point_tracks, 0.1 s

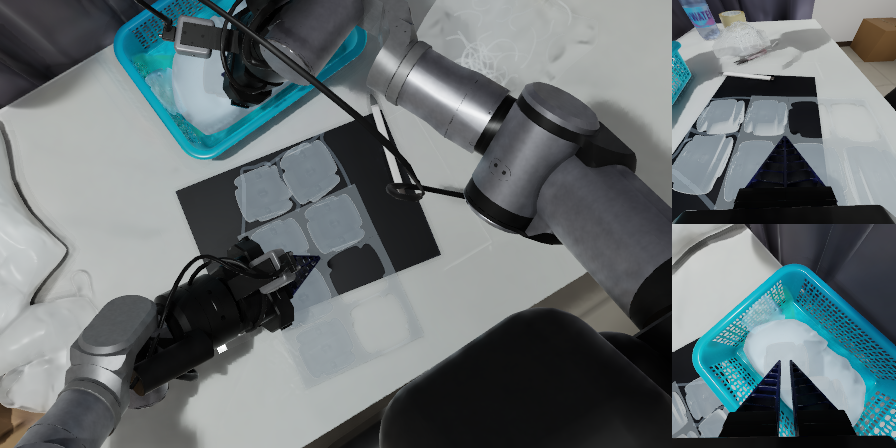R -142 -203 1207, -50 2 86, 12 -99 10, 15. L -29 48 1231, 75 -35 56, 48 87 -8, 0. Camera 1243, 0 -9 -100
0: (267.6, 50.6, 1.104)
1: (225.1, 80.7, 1.205)
2: (228.5, 54.7, 1.209)
10: (240.7, 296.4, 1.164)
11: (317.3, 266.9, 1.231)
12: (310.1, 253.7, 1.232)

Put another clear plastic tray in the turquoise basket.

0: (269.5, 50.5, 1.106)
1: (227.1, 82.5, 1.208)
2: (230.9, 52.7, 1.212)
10: (240.7, 296.4, 1.164)
11: (317.4, 266.9, 1.230)
12: (310.2, 253.7, 1.232)
